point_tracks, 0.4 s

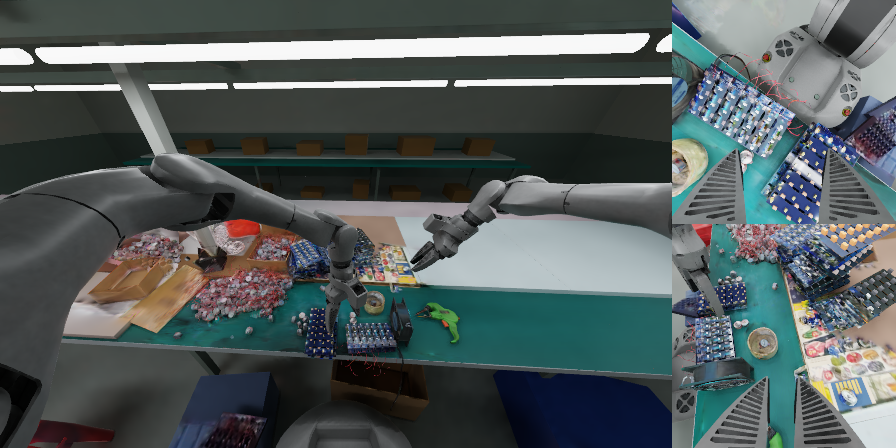R 299 155 712, -45 69 57, 23 -52 82, 32. L 27 333 644, 4 92 40, -83 25 -49, 106. Base. Camera 726, -1 -84 -54
0: (439.2, 245.1, 0.644)
1: (415.8, 269.8, 0.690)
2: (414.2, 260.2, 0.733)
10: (342.8, 294.5, 0.596)
11: (328.1, 331.1, 0.613)
12: (358.0, 312.3, 0.675)
base: (0.000, 0.000, 0.000)

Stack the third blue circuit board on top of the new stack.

0: (439.2, 245.0, 0.644)
1: (415.7, 269.7, 0.691)
2: (414.2, 260.1, 0.733)
10: (324.5, 297.5, 0.587)
11: (306.9, 325.1, 0.634)
12: (344.0, 319.4, 0.652)
